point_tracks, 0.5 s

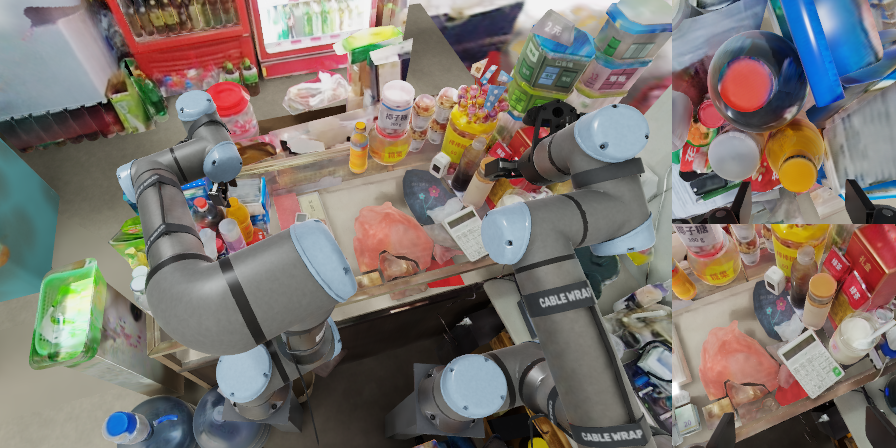R 368 -96 807, 3 7 100, 100 8 -4, 88. L -287 -78 1048, 0 52 85, 13 -85 52, 67. Camera 1097, 1 -52 -85
0: (541.6, 164.9, 0.687)
1: (486.8, 176.0, 0.809)
2: (539.1, 179.8, 0.805)
10: (218.6, 166.2, 0.945)
11: (234.2, 182.3, 1.070)
12: (225.4, 208.3, 1.025)

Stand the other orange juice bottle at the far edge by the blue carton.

10: (220.1, 169.7, 0.959)
11: (235.0, 186.0, 1.083)
12: (227.0, 210.0, 1.041)
